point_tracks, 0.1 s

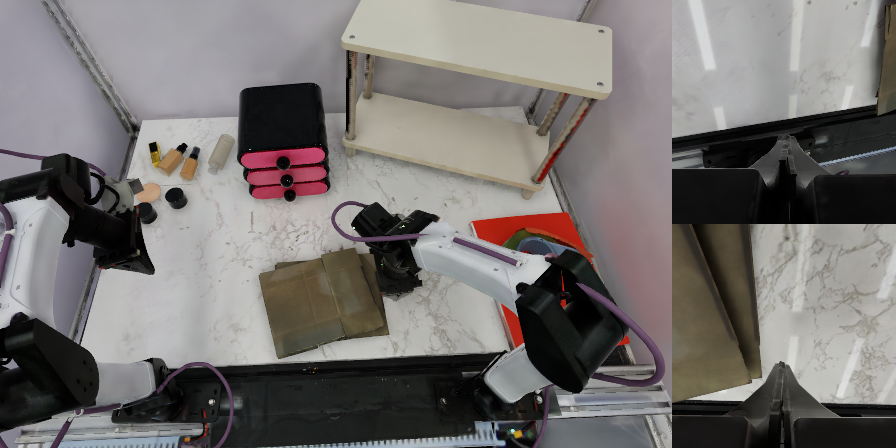R 120 141 837, 3 34 94, 99 -15 2, 0. L -345 79 752, 28 33 90, 95 -24 -21, 0. Camera 858, -2 -51 -86
0: (401.3, 281.0, 0.724)
1: (389.7, 293.7, 0.837)
2: (399.3, 292.2, 0.837)
10: (95.6, 248.8, 0.644)
11: (153.2, 265.7, 0.750)
12: (144.0, 268.0, 0.754)

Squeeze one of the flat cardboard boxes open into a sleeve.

0: (399.7, 277.5, 0.722)
1: (389.6, 289.1, 0.836)
2: (399.3, 287.9, 0.835)
10: (95.6, 248.9, 0.644)
11: (153.2, 265.7, 0.750)
12: (144.0, 268.0, 0.754)
